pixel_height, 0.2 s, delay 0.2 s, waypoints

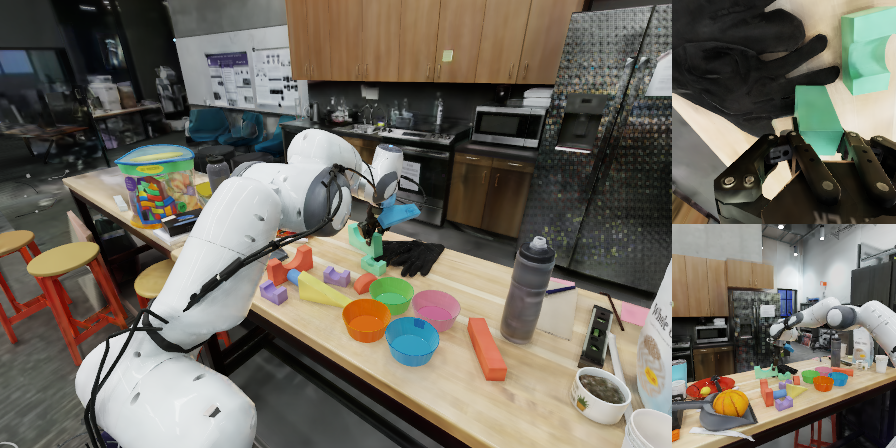R 103 549 979, -11 97 21, -86 2 -51, 37. Camera 611, -2 44 90, 100 4 0

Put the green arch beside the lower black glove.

R373236079503500501464
